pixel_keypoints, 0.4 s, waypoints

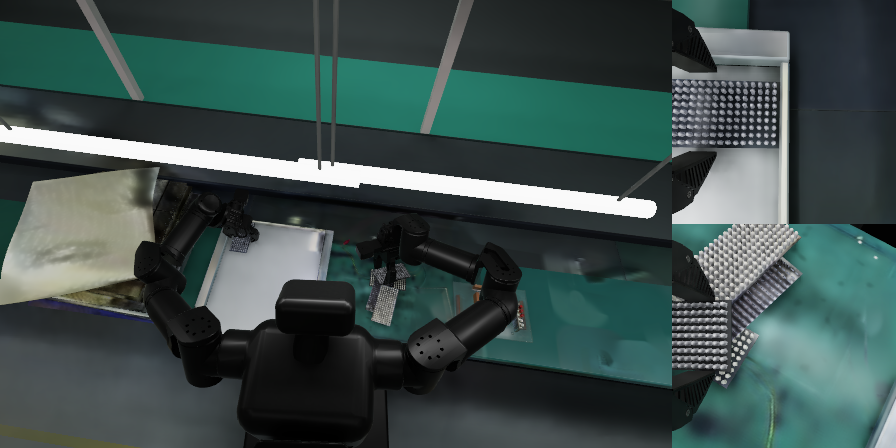R 168 184 1310, -5 69 72, -37 -68 63, 67. L -367 51 1407, -18 37 91, 97 21 11, 75. Camera 1260, 2 -51 -86

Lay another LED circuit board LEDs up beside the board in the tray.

R551543492552587495542562490 L402500502414520501392514501
